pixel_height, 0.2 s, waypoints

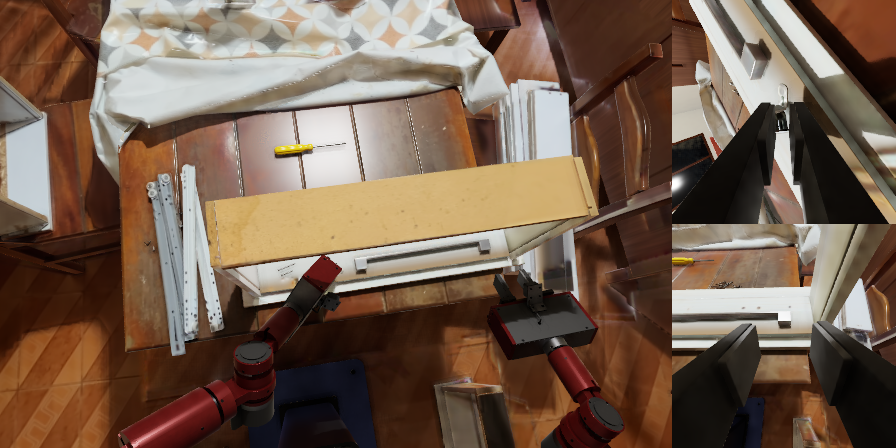R 392 871 129, -15 59 79, 98 0 18, 38. L 50 930 150, 43 71 56, -43 71 -56, 10. Camera 984, 7 96 26, 100 -7 0

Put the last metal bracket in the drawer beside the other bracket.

R512282113500500500499 L328273054500500500511
